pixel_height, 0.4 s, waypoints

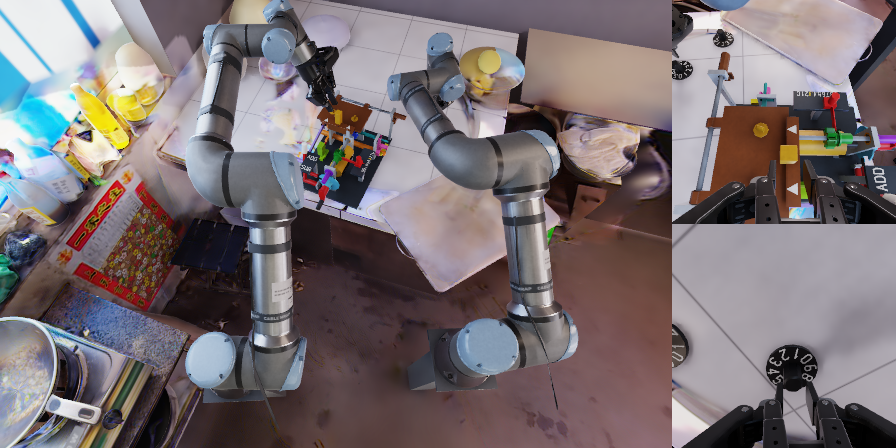R 357 1006 1023, 20 97 17, -62 0 78, 26. L -31 836 864, 43 88 -20, -42 1 -91, 30. Camera 1068, -2 89 47, 100 2 0

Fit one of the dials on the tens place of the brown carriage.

R436114020500500500519 L332105232500500500499
